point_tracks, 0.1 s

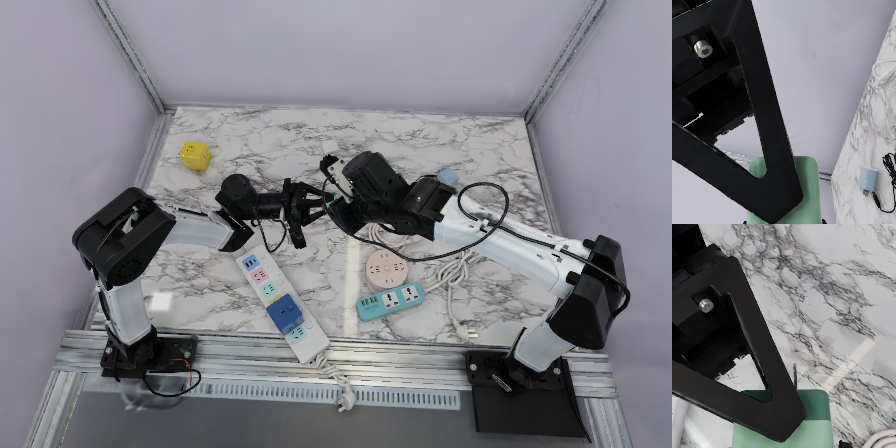R 6 -36 763, -50 -5 87, 73 -57 38, 41. L -15 -44 781, 99 -4 -10, 10 64 76, 27. Camera 872, -1 -47 -88
0: (373.0, 207.1, 0.659)
1: (328.2, 214.6, 0.752)
2: (349.5, 198.4, 0.775)
10: (273.3, 205.8, 0.793)
11: (330.1, 210.5, 0.799)
12: (327.4, 195.4, 0.764)

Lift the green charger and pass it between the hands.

0: (373.0, 207.1, 0.659)
1: (335.5, 209.1, 0.760)
2: (342.5, 203.7, 0.767)
10: (273.2, 205.9, 0.793)
11: (329.3, 206.4, 0.789)
12: (328.1, 199.9, 0.774)
